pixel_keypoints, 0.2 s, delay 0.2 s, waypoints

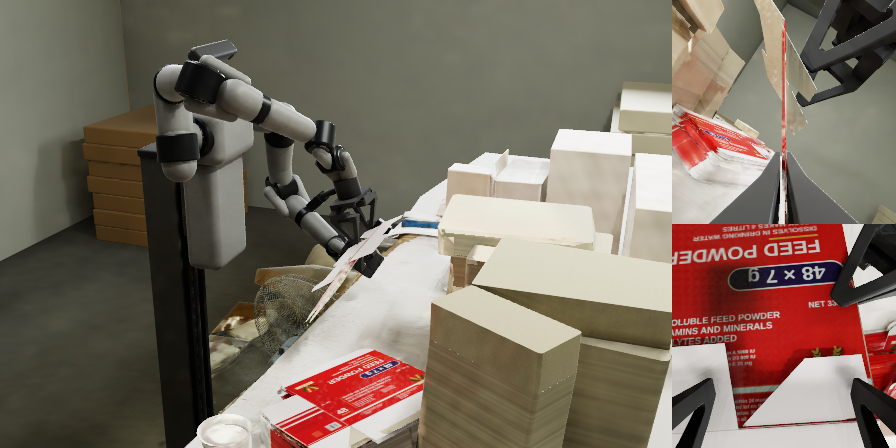R 59 19 1769, 29 91 28, 41 -39 82, 84. L 63 69 1850, 0 -16 -99, -81 -58 9, 3. Camera 841, 0 -94 -34

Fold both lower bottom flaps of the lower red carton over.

R501435498508522499525492502 L524551500523540500529546500
